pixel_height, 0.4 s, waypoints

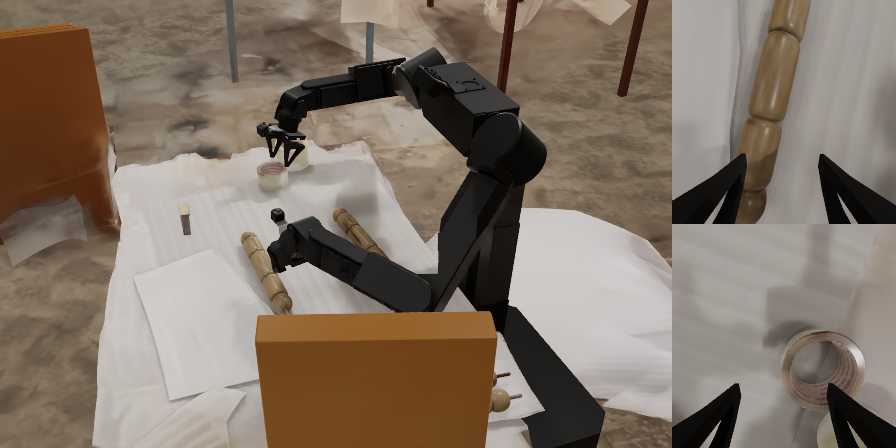R -162 1132 1993, -25 95 -20, -65 -1 76, 67. L -121 1146 1505, -30 85 43, 83 1 55, 57. Camera 1239, 0 56 83, 100 0 0

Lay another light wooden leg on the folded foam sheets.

R280158107500500500501 L263253083498523498501
